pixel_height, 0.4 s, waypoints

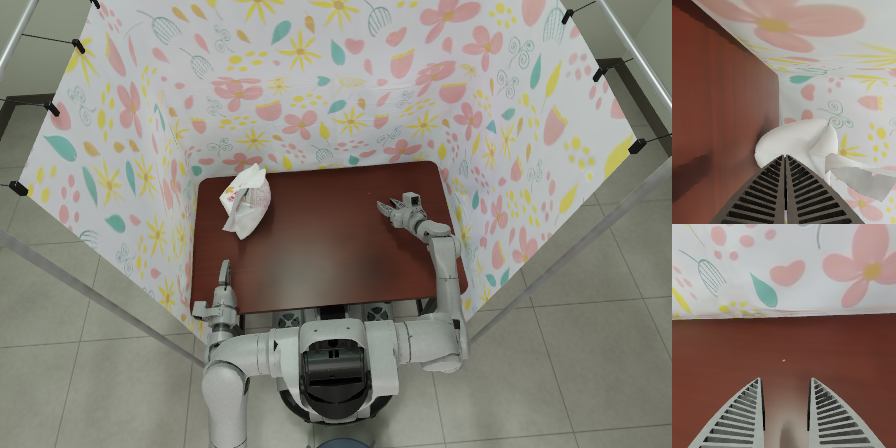R 170 1314 836, -40 55 74, 92 21 34, 48. L -407 1310 588, -10 13 99, -2 -99 13, 0. Camera 1386, -1 87 49, 100 2 0

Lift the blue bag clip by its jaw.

R425220053494502459501 L227263076500500500500
